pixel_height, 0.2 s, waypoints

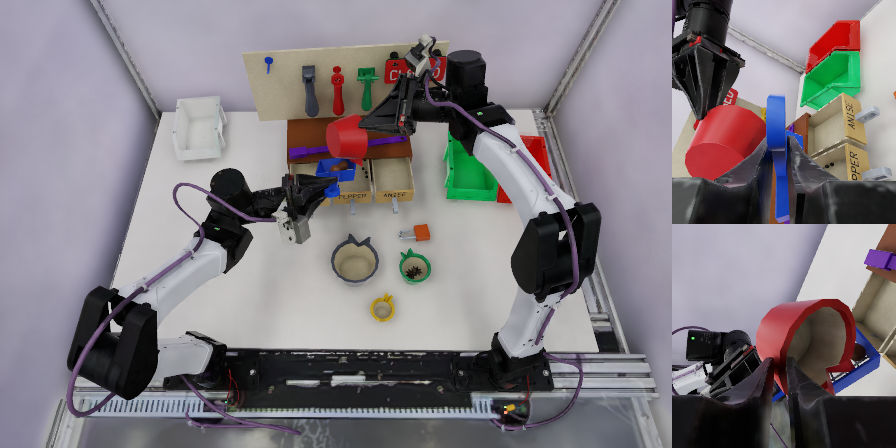R 42 627 574, -94 20 27, 29 89 34, 11. L -26 675 461, 98 -4 17, 12 84 -53, 9. Camera 957, -2 87 49, 100 3 0

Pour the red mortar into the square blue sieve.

R389132315524486481489 L323183268479485498491
